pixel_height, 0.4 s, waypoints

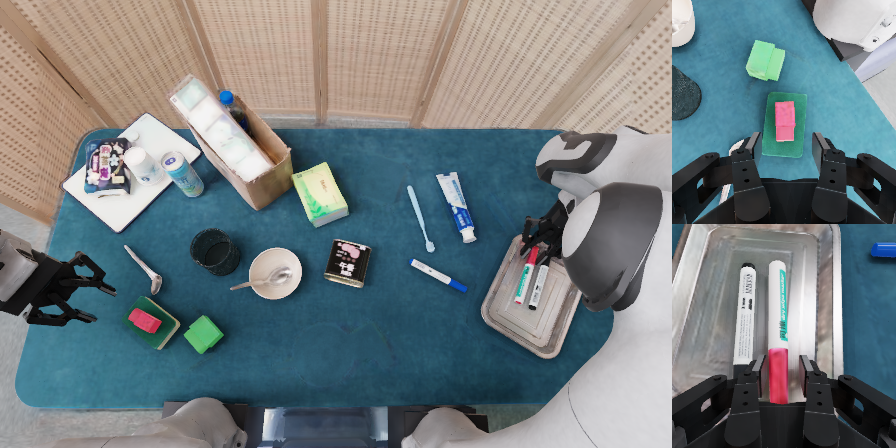R 487 829 240, -24 86 -46, -89 -1 46, 30. L -442 701 105, 40 89 -23, -48 -1 -88, 46. Camera 855, 1 93 36, 100 -2 0

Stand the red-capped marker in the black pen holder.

R534255027500500500470 L097303154500500500499
